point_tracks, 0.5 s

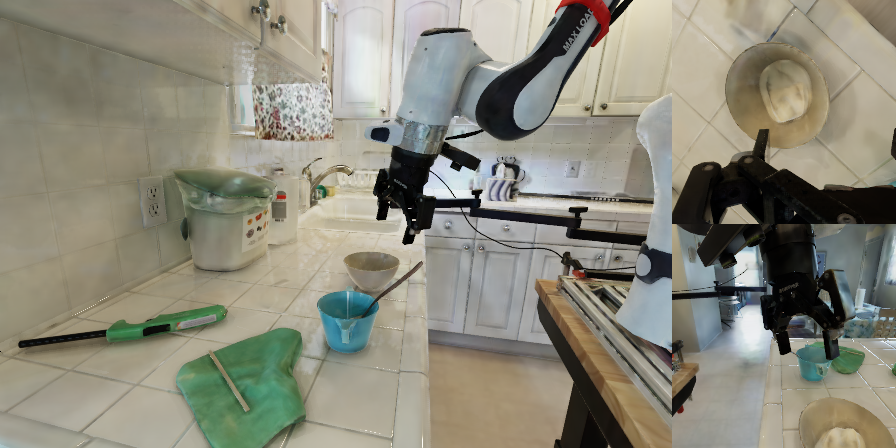R 112 15 650, -14 87 48, 43 49 -76, 89. Camera 311, 1 -97 -23
0: (408.2, 174.2, 0.592)
1: (378.6, 218.4, 0.691)
2: (409.7, 246.7, 0.608)

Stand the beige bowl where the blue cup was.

done
